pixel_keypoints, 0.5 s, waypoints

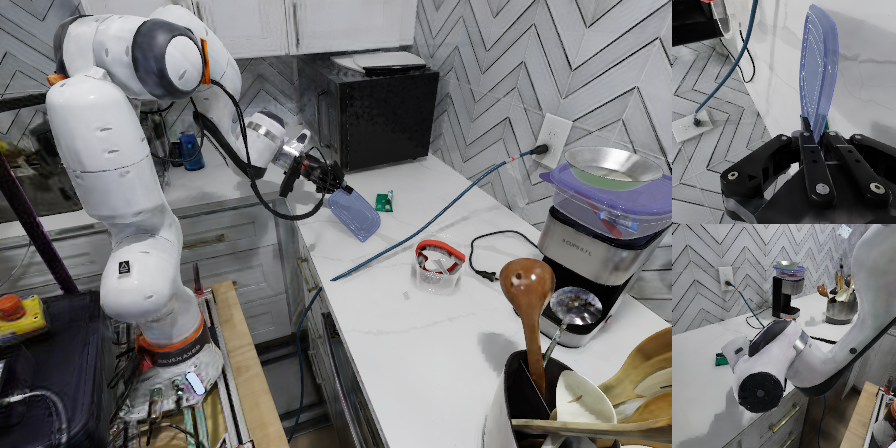R 35 -97 992, 86 50 11, -39 49 78, 9. Camera 578, -2 -82 -57

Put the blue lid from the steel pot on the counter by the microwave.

R478433528515457521510468530
